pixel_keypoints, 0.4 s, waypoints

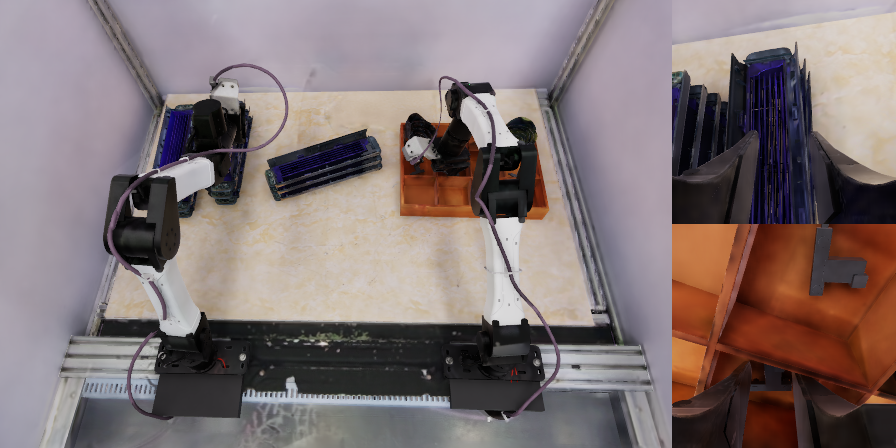R 289 -138 1122, -19 54 82, -30 -82 48, 31. L -260 -257 1082, 0 -69 72, 99 9 8, 38. Camera 956, -6 -48 -88

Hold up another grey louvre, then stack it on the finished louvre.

R631372500614430502608412498 L397408555415369553389368550
